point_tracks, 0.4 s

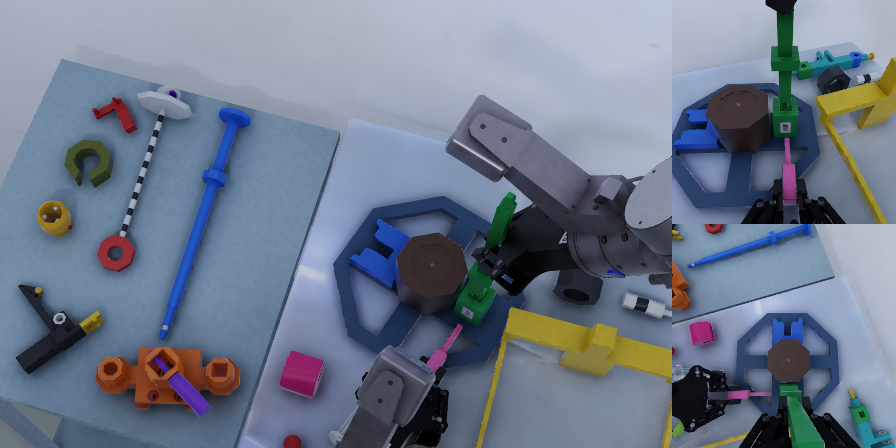R 136 21 936, -42 9 90, 56 -76 33, 12. L 89 143 1028, 50 -48 72, 83 51 -24, 12. Camera 1031, 0 -41 -91
0: (575.9, 237.9, 0.827)
1: (481.6, 262.3, 0.931)
2: (500.2, 234.4, 0.941)
10: (368.5, 452.3, 0.942)
11: (442.6, 381.9, 1.024)
12: (414.7, 364.1, 1.031)

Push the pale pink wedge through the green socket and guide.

0: (572.7, 244.9, 0.840)
1: (483.8, 263.3, 0.946)
2: (495.4, 246.0, 0.952)
10: (368.7, 452.4, 0.942)
11: (437.5, 378.7, 1.025)
12: (419.8, 367.4, 1.030)
